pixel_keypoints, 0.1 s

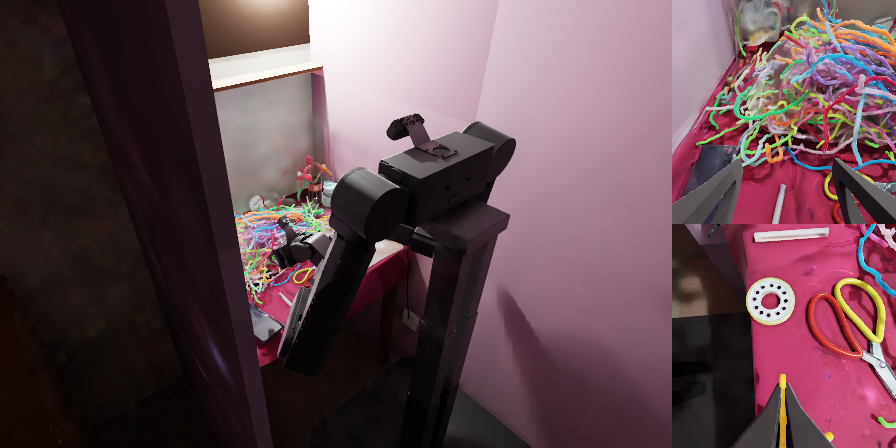R 12 144 1358, -46 87 19, -57 -46 69, 2. L -171 87 1242, -68 16 72, 61 -43 67, 69. Camera 944, 0 -83 -56

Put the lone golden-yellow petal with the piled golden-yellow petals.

R520516499504564502502561497 L468536500455532502433554497
